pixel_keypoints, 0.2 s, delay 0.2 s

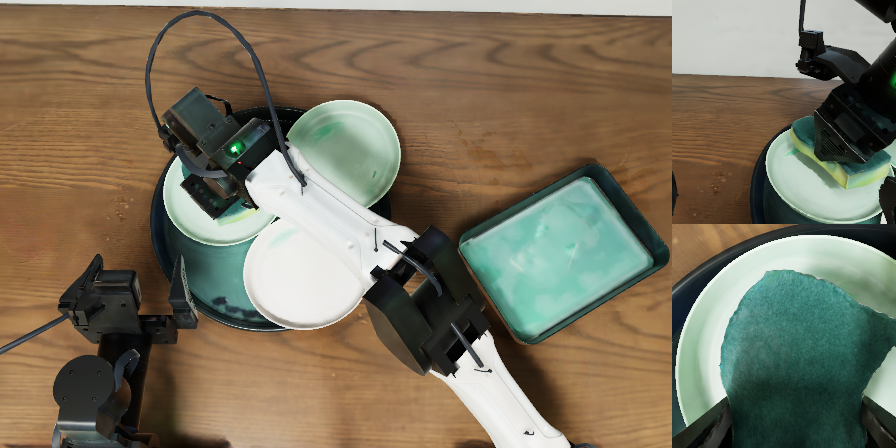R -170 -59 899, -31 5 95, 67 -70 26, 53. L -238 49 754, 1 -88 48, 100 0 -1, 95. Camera 901, 1 -35 -94

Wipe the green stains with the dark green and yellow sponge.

R397413521376442524392421512 L288706500
